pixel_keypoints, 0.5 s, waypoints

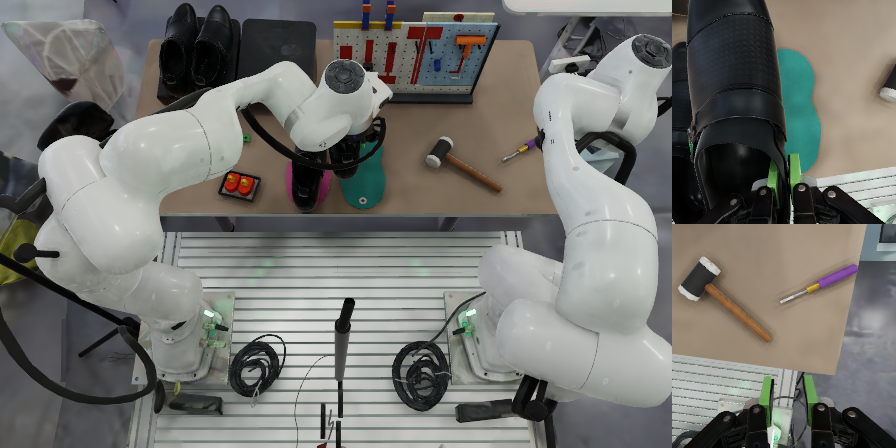R 483 -192 1082, -3 23 97, 98 -16 7, 25. L 56 -197 1169, 12 17 98, 99 -1 -12, 6. Camera 1175, 0 -39 -92

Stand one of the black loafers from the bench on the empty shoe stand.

R742336500706374500723370500 L459281509473308510465308509
